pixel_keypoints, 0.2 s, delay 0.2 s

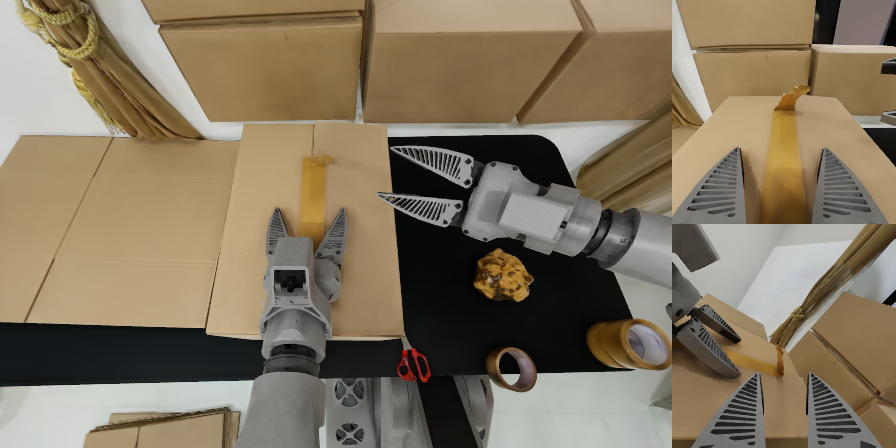R 87 -75 420, -85 -34 41, 26 -93 -24, 59. L -45 -15 481, 1 -66 75, 100 0 -1, 102. Camera 698, 0 -40 -91

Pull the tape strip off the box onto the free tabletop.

R621438505535456519544373507 L468572513510493514438492514
